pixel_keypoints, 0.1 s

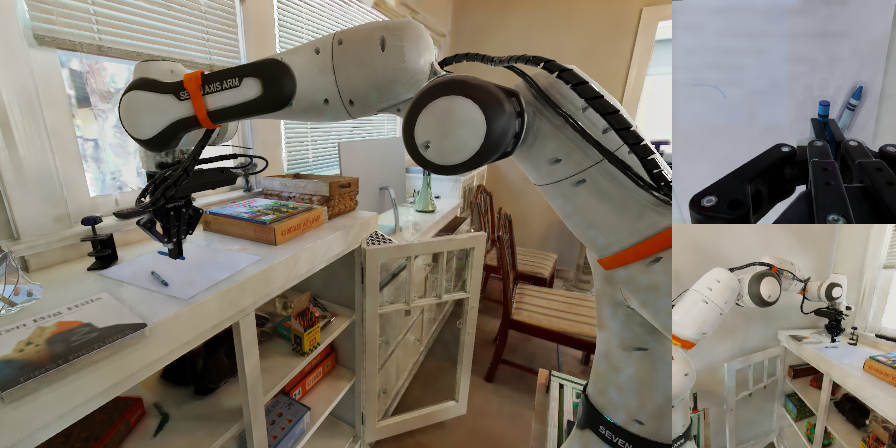R -324 56 660, -9 94 33, -49 25 -84, 6. Camera 294, -2 -96 -29

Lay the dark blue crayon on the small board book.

R338455498348538495338543503
